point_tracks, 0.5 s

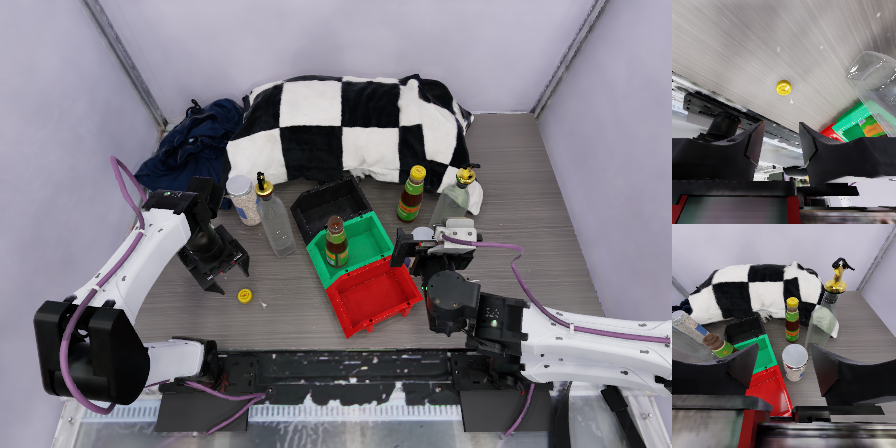R 165 16 709, -3 -83 55, 100 -1 5, 82. L -223 118 798, 2 49 87, 74 -59 32, 56. Camera 854, -3 -49 -87
0: (434.4, 291.8, 0.643)
1: (396.7, 232.7, 0.707)
2: (449.8, 232.3, 0.711)
10: (214.4, 255.7, 0.693)
11: (246.0, 267.9, 0.810)
12: (216.2, 290.9, 0.786)

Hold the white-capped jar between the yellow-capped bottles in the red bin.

0: (432.2, 295.1, 0.683)
1: (401.3, 238.3, 0.753)
2: (452.8, 239.8, 0.747)
10: (214.5, 255.4, 0.694)
11: (246.6, 267.5, 0.811)
12: (216.9, 291.0, 0.786)
